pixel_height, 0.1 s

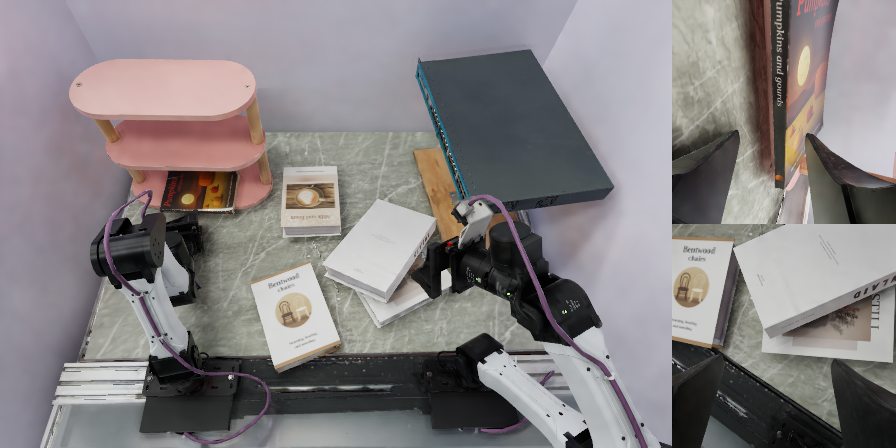R 196 693 333, -52 56 64, 84 22 50, 80. L -361 923 565, -29 31 91, 1 -94 33, 51. Camera 966, 1 85 52, 100 -2 0

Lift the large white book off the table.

R433266273500500500499 L201220065498526508495
